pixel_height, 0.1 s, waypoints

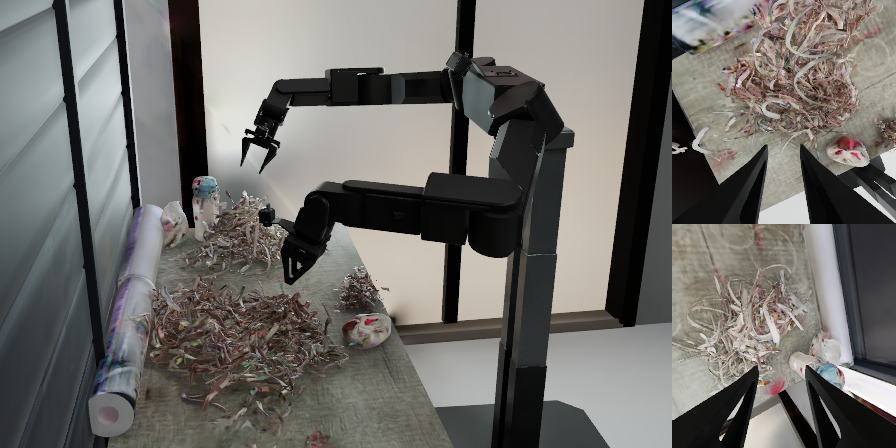R -233 606 2125, -37 86 -34, -93 -36 9, 51. L -82 621 1416, -35 93 12, 29 -1 96, 35. Camera 848, 0 34 94, 100 0 0

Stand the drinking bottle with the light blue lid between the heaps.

R254165244490514503507 L293275227500500500501
